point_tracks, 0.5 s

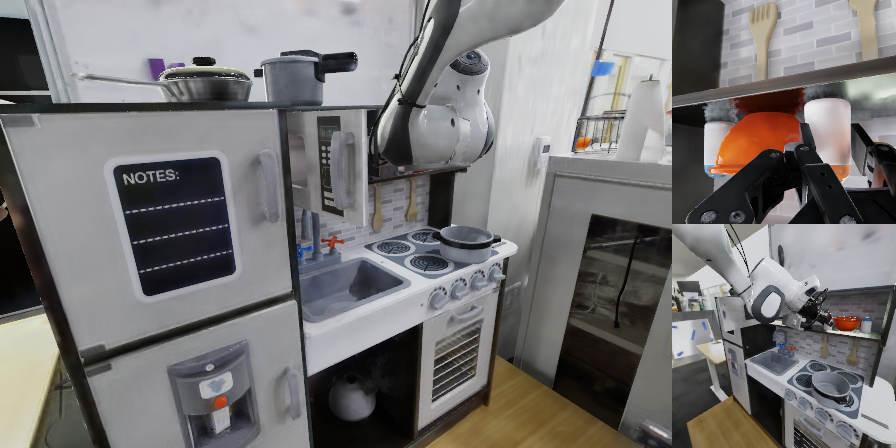R 178 -164 828, -7 26 96, -99 7 -9, 32. Camera 342, -4 -95 -30
0: (421.2, 135.0, 0.712)
1: (416.0, 158.9, 0.830)
2: (396.1, 160.0, 0.825)

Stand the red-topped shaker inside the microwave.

0: (438.3, 124.9, 0.663)
1: (419.2, 152.6, 0.779)
2: (411.3, 153.1, 0.775)
